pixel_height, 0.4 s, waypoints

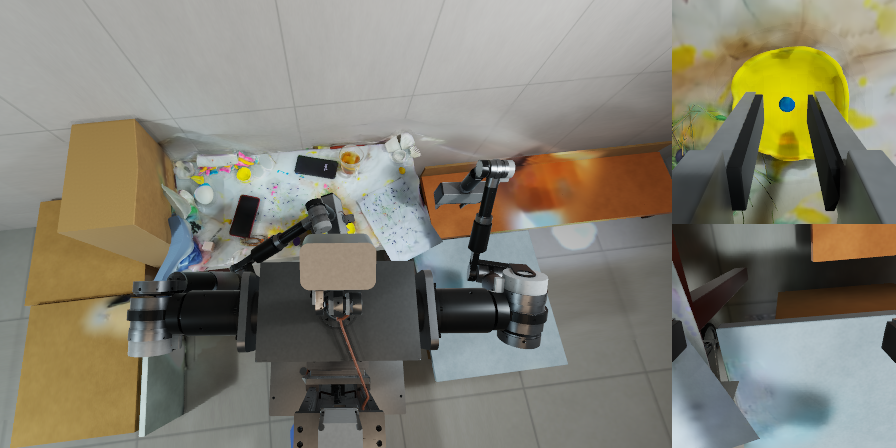R 416 1152 432, 1 100 -1, 100 -1 3, 82. L 43 1178 362, 34 94 7, 18 1 -98, 18. Camera 1227, 0 95 30, 100 0 0

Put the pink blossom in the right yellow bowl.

R449207073 L343215092493471505513
